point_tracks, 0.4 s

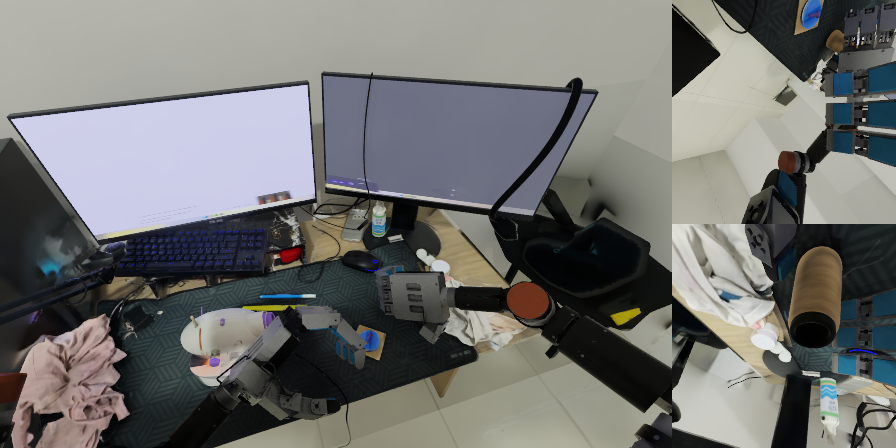R 221 193 821, 57 -3 82, 74 46 -49, 64, tips -99 -56 142, -116 -135 144, -88 -151 140, -62 -168 138. L 6 251 499, 78 62 9, 40 -60 70, 52, tips -102 61 138, -107 128 140, -78 141 138, -49 152 132. Base. Camera 743, -1 -75 -66
0: (403.5, 310.9, 0.722)
1: (408.1, 290.0, 0.841)
2: (436.6, 308.9, 0.800)
3: (-0.099, -0.056, 0.142)
4: (-0.116, -0.135, 0.144)
5: (-0.088, -0.151, 0.140)
6: (-0.062, -0.168, 0.138)
10: (278.8, 339.3, 0.488)
11: (348.3, 364.1, 0.524)
12: (330.4, 407.8, 0.474)
13: (-0.102, 0.061, 0.138)
14: (-0.107, 0.128, 0.140)
15: (-0.078, 0.141, 0.138)
16: (-0.049, 0.152, 0.132)
base: (0.000, 0.000, 0.000)

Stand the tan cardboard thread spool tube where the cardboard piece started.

0: (402.0, 312.8, 0.710)
1: (406.2, 290.9, 0.831)
2: (436.4, 311.1, 0.787)
5: (-0.088, -0.150, 0.140)
6: (-0.061, -0.168, 0.138)
10: (278.9, 339.2, 0.488)
11: (348.7, 363.1, 0.525)
12: (330.0, 408.8, 0.473)
13: (-0.102, 0.062, 0.138)
14: (-0.107, 0.127, 0.140)
